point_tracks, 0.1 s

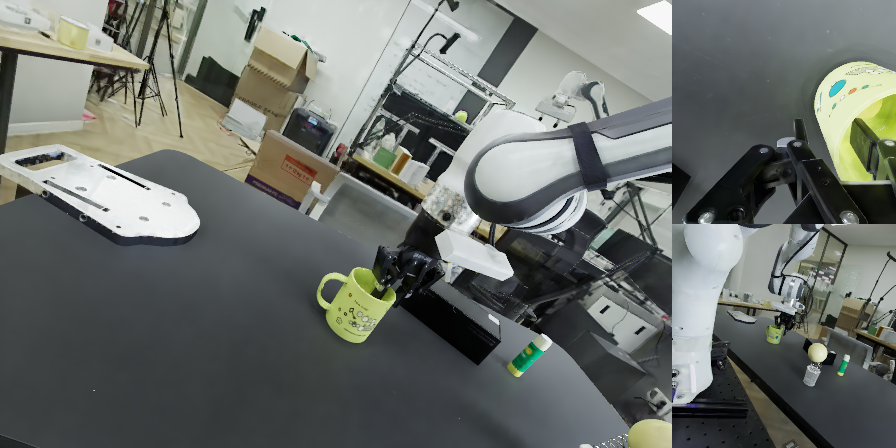R 88 128 582, -48 80 35, -83 -29 -48, 35. Camera 343, 48 -80 -36
0: (425.9, 243.3, 0.540)
1: (398.0, 299.8, 0.596)
2: (374.1, 294.1, 0.569)

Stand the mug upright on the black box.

0: (425.9, 243.2, 0.540)
1: (397.3, 299.5, 0.595)
2: (374.9, 294.2, 0.570)
